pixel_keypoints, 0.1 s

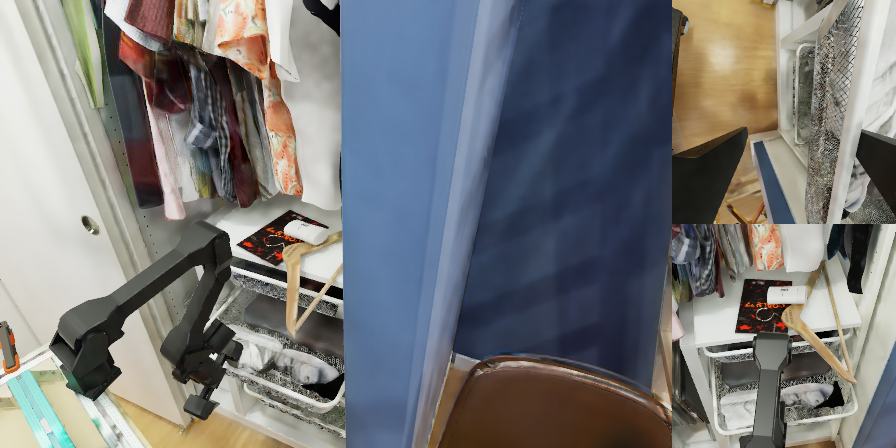R -279 407 1096, 17 57 81, 38 -79 48, 86. Camera 674, -2 -82 -57

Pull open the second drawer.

R367724491376777488398717492
